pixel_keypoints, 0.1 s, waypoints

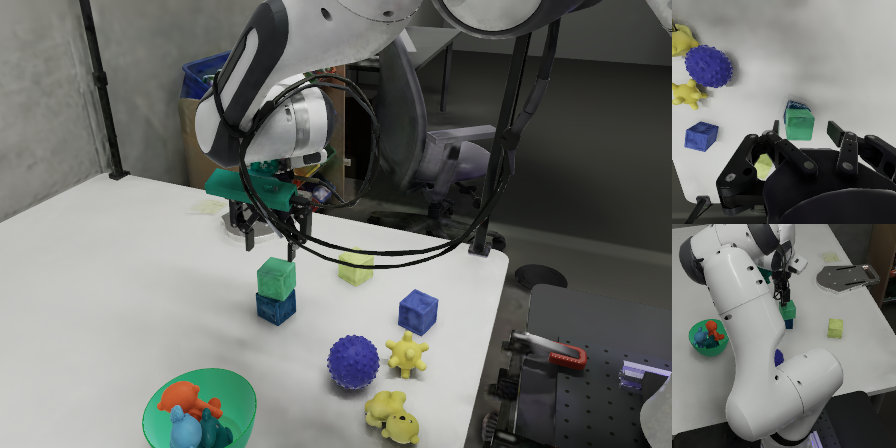R -114 50 901, -6 86 50, -94 -22 27, 76. Camera 644, 0 -87 -49

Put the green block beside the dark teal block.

R435448535461546531417531533
